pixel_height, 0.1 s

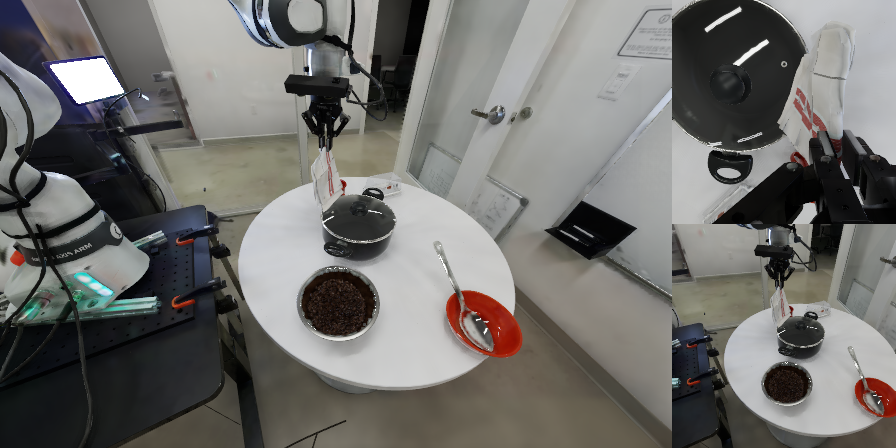R -21 243 624, 0 100 0, -96 0 29, 9. Camera 568, 2 64 76, 100 -3 0

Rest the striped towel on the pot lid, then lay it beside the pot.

R312143328500504501491
